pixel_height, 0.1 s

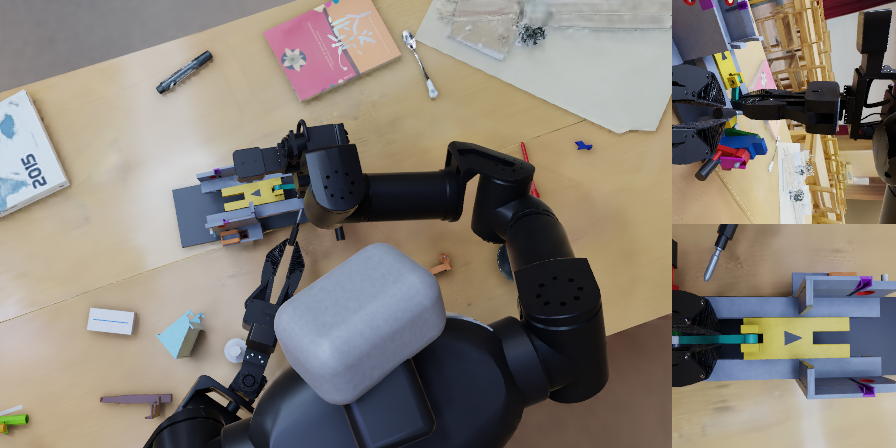R -68 1323 290, -16 99 -3, -20 0 98, 8. L -81 1281 168, 26 19 95, 95 11 -29, 11. Camera 1403, 0 99 16, 100 0 0

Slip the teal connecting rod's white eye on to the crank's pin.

R299185080500500500492 L290246122501500500489
